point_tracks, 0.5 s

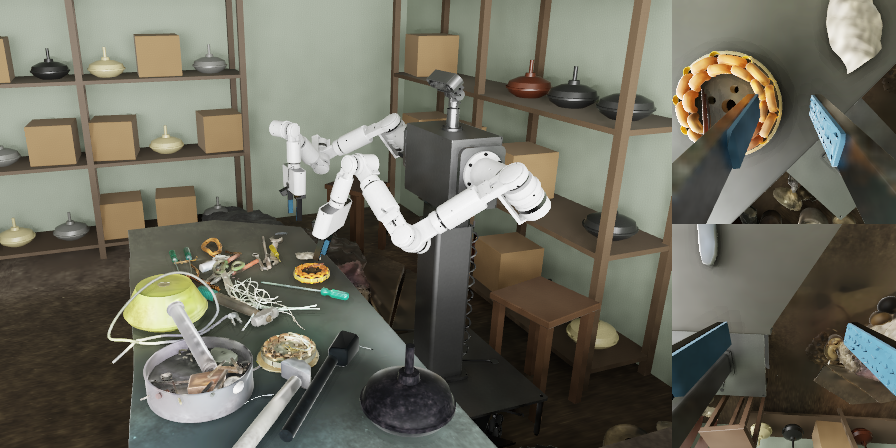R -156 -40 2363, 0 95 32, -37 -29 88, 94. L -49 93 1969, -28 84 46, 44 -31 84, 41. Camera 821, 0 -94 -34
0: (294.3, 182.9, 2.326)
1: (299.6, 217.8, 2.313)
2: (290.3, 209.4, 2.414)
10: (330.9, 221.4, 1.914)
11: (324.8, 250.1, 1.995)
12: (316.0, 256.9, 1.944)

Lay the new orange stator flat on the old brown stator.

0: (294.3, 182.9, 2.325)
1: (299.7, 217.8, 2.313)
2: (290.2, 209.4, 2.414)
10: (329.8, 223.5, 1.911)
11: (323.7, 252.3, 1.991)
12: (314.9, 259.0, 1.940)
